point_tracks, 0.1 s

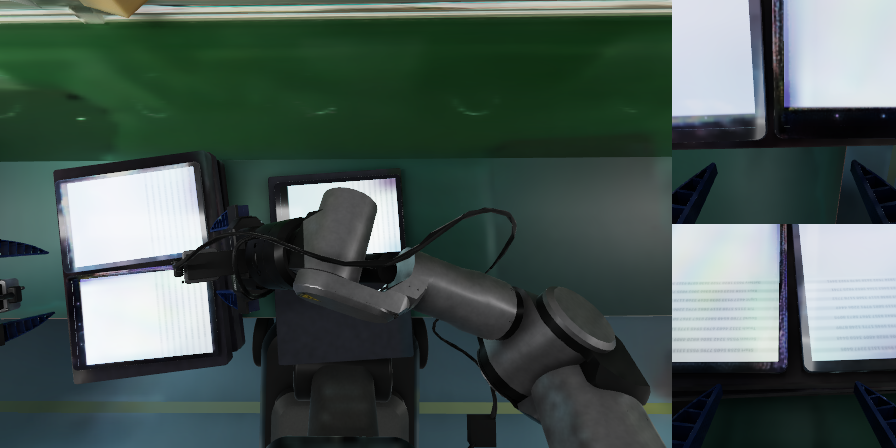R -193 61 589, -70 11 71, -12 -99 4, 99. L -498 101 589, 28 0 96, 13 99 -4, 99. Camera 734, -1 -4 -100
0: (260.4, 256.9, 0.504)
1: (225.2, 295.8, 0.587)
2: (217.6, 225.2, 0.592)
10: (-57.1, 298.9, 0.474)
11: (43.4, 319.7, 0.586)
12: (36.4, 249.1, 0.591)

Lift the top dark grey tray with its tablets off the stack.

0: (265.0, 255.8, 0.534)
1: (231.7, 293.1, 0.617)
2: (224.2, 225.8, 0.622)
10: (-34.5, 295.0, 0.501)
11: (57.0, 316.4, 0.614)
12: (50.6, 248.3, 0.619)
